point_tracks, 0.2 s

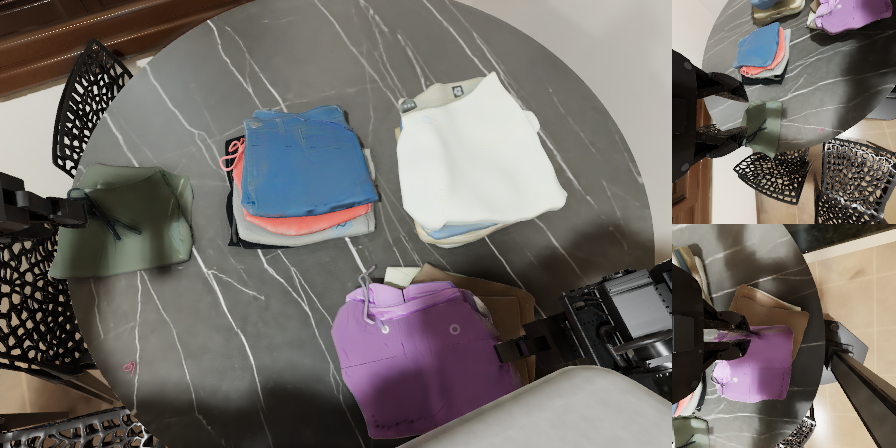R 255 190 662, -19 39 90, -94 20 -28, 9. L -375 5 606, 4 16 99, -97 26 0, 46. Camera 844, 0 -42 -91
0: (556.0, 337.6, 0.554)
1: (513.2, 347.7, 0.666)
2: (497.3, 353.1, 0.658)
10: (-6.6, 211.4, 0.487)
11: (41.0, 233.7, 0.606)
12: (87.3, 221.3, 0.606)

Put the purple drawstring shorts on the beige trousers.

0: (562.7, 338.3, 0.561)
1: (517.8, 348.3, 0.672)
2: (506.9, 352.0, 0.667)
10: (-6.6, 211.4, 0.487)
11: (41.2, 233.6, 0.606)
12: (87.2, 221.4, 0.606)
